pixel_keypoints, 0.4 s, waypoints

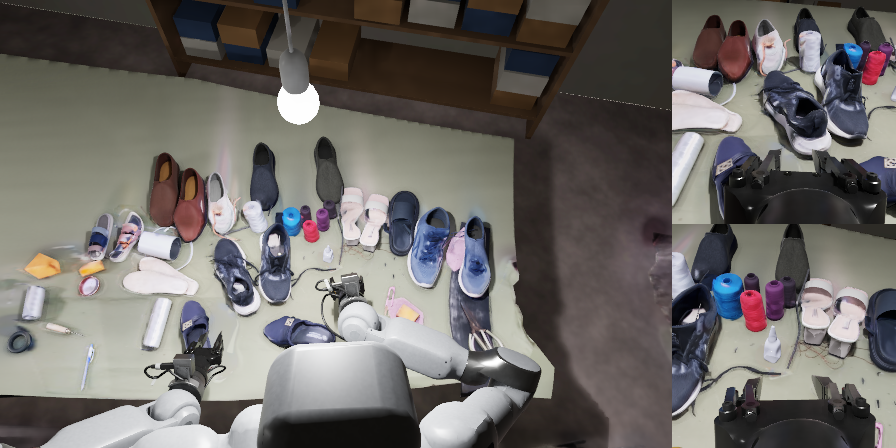R 19 151 1361, -11 -26 96, 98 -19 6, 55. L -326 293 1259, 4 -36 93, 100 1 -3, 33. Camera 1446, -2 -45 -89

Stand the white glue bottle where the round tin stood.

R513605491496584492518577492 L366704500390663500368662500
